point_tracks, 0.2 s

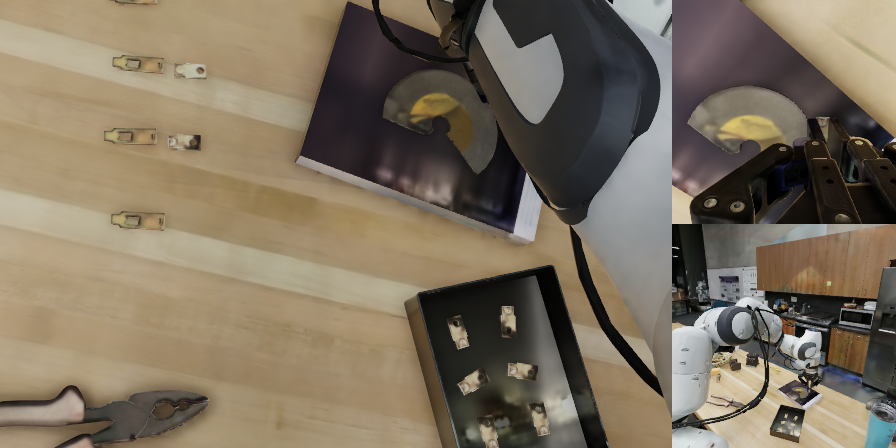R 131 -117 788, -27 25 93, 88 -32 34, 11. Camera 695, 26 -28 -92
0: (565.0, 17.9, 0.676)
1: (478.4, 88.5, 0.782)
2: (509.4, 78.3, 0.793)

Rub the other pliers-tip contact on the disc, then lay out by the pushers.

0: (564.2, 30.7, 0.678)
1: (484.0, 100.6, 0.785)
2: (504.4, 95.4, 0.792)
